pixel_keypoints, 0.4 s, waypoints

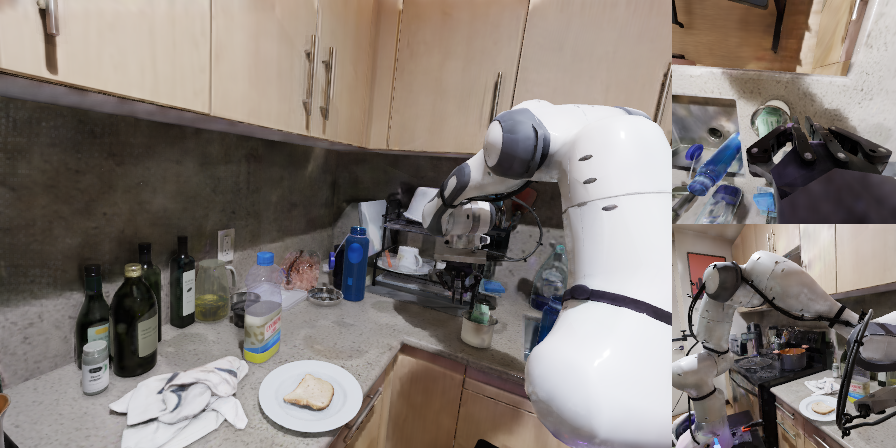R 371 231 996, 3 99 15, -90 -4 44, 18. Camera 502, 8 -98 -17

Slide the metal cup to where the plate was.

R630553531635610527620606529
